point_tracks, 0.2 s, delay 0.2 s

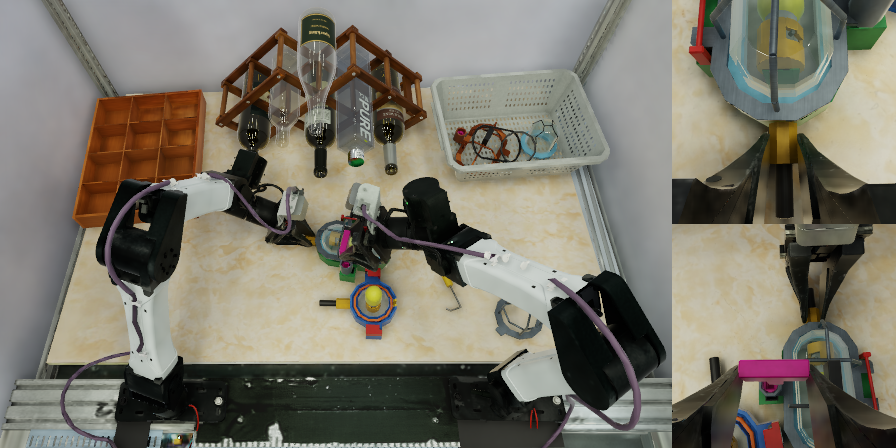R 21 35 916, -88 0 47, 24 -86 45, 46. L -57 30 1054, 89 35 28, -20 87 -45, 20. Camera 957, -4 -48 -87
0: (408.5, 244.0, 0.860)
1: (343.0, 258.6, 0.901)
2: (351.2, 227.7, 0.931)
10: (256.9, 218.1, 1.020)
11: (307.4, 246.3, 1.044)
12: (311.6, 229.8, 1.063)

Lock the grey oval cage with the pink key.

0: (408.0, 248.8, 0.868)
1: (345.9, 251.9, 0.920)
2: (348.4, 242.5, 0.929)
10: (256.9, 218.5, 1.019)
11: (308.2, 242.6, 1.051)
12: (310.2, 234.4, 1.060)
